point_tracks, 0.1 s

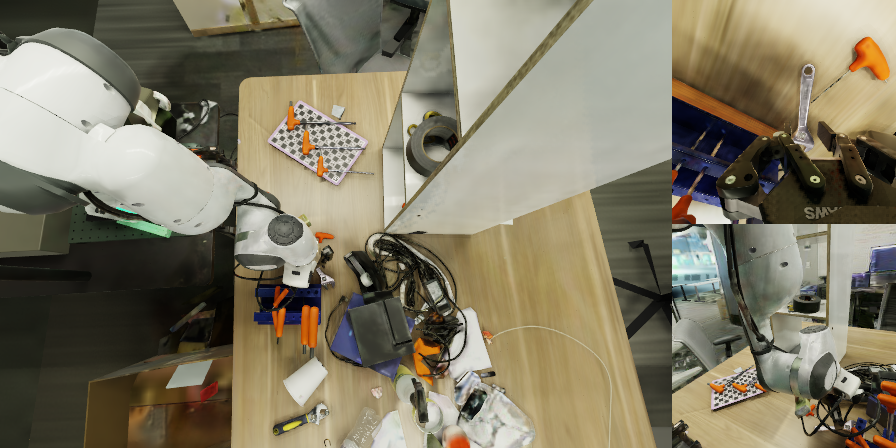R -61 139 896, 11 38 92, 83 -54 12, 37. Camera 947, 0 -21 -98
0: (308.9, 258.6, 0.785)
1: (308.7, 274.0, 0.892)
2: (324.1, 263.8, 0.899)

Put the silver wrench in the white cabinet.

0: (310.0, 259.3, 0.804)
1: (309.8, 274.3, 0.911)
2: (324.7, 264.3, 0.918)
